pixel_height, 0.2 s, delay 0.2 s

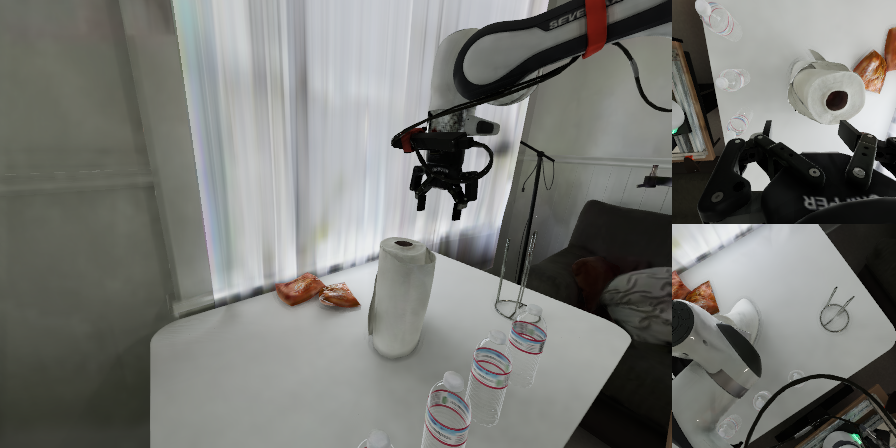R 228 159 583, 0 100 1, -55 -1 83, 88. Camera 533, 0 30 96, 100 -1 0

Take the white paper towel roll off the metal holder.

R438215375500500500501
